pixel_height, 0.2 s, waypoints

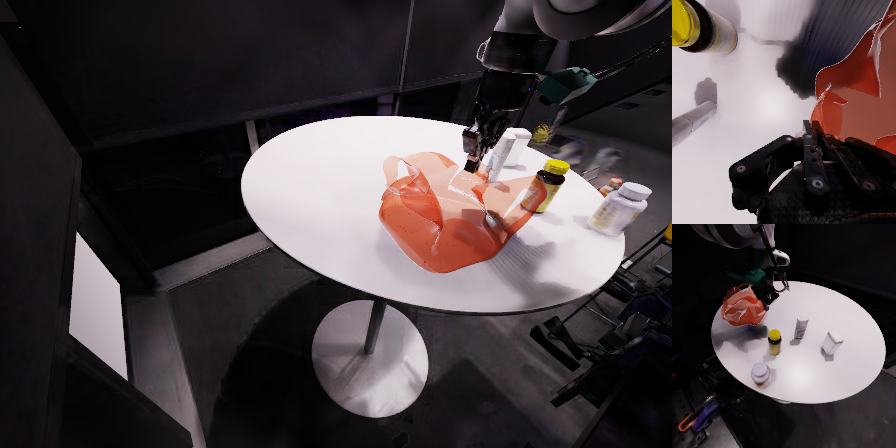R 278 232 487, -1 100 2, -78 1 -63, 6. Camera 332, 2 62 78, 100 -3 0

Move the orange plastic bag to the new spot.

R471140124498525500494
